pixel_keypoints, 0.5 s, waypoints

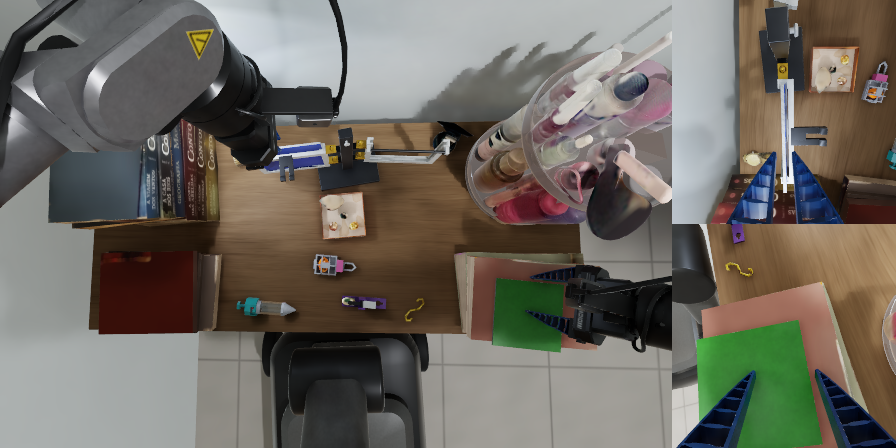R 373 133 593, -49 4 87, 24 -95 18, 60. L -97 -128 501, 20 5 98, 10 99 -7, 15. Camera 700, -5 -7 -100

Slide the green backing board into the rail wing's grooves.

R775623514693639511699571512 L400335500440393501438365500
